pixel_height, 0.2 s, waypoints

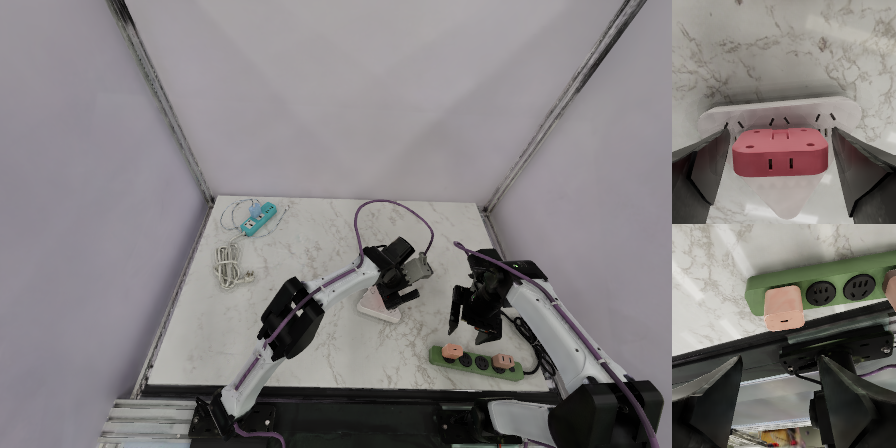R 351 731 225, 0 100 -2, 93 0 -36, 64. L 188 810 370, 46 88 11, 27 -2 -96, 84. Camera 876, 2 79 62, 100 -3 0

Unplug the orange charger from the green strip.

R464333145500500500499 L389292068501500500501
